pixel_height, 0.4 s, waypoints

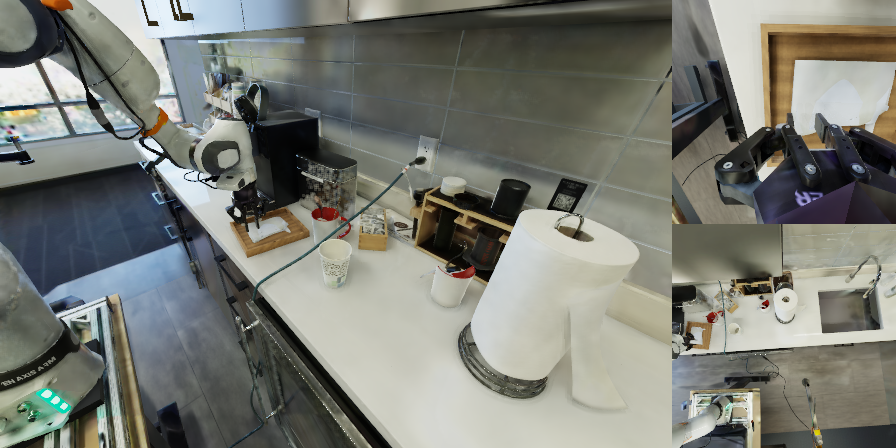R -279 500 761, 1 100 1, 85 -1 53, 32. Camera 551, 0 54 84, 100 -1 0

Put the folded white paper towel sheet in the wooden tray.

R246201150499500501549
